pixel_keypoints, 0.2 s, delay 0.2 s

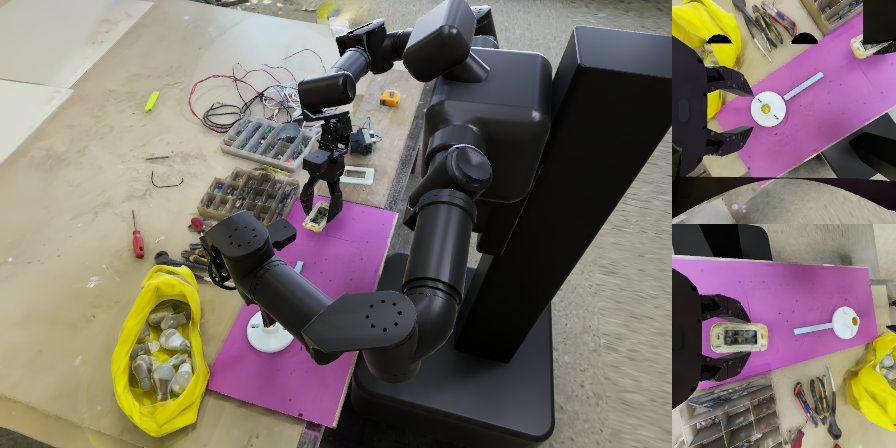R -46 -24 1242, -15 85 51, -89 -34 30, 58. L -162 187 970, 0 65 76, 64 58 -51, 62. Camera 995, 0 -66 -75

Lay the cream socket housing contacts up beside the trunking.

R480446480482508485470503473 L412581479433651479410608483
